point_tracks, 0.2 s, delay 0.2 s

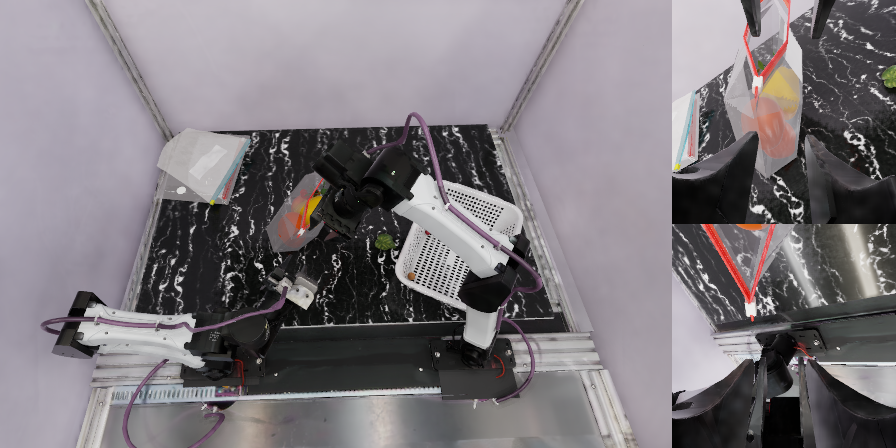R -29 12 762, -36 22 91, 81 56 18, 36. L -84 85 772, 43 -77 47, 82 55 17, 35. Camera 954, 0 -51 -86
0: (343.9, 215.5, 0.653)
1: (311.2, 222.0, 0.757)
2: (333.1, 237.0, 0.767)
10: (266.8, 315.3, 0.715)
11: (307.2, 271.6, 0.777)
12: (285.2, 257.5, 0.768)

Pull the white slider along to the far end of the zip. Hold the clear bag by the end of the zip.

0: (332.9, 212.4, 0.670)
1: (302.9, 219.9, 0.775)
2: (324.2, 234.4, 0.784)
10: (264.9, 307.4, 0.731)
11: (304.7, 265.4, 0.793)
12: (283.3, 251.3, 0.783)
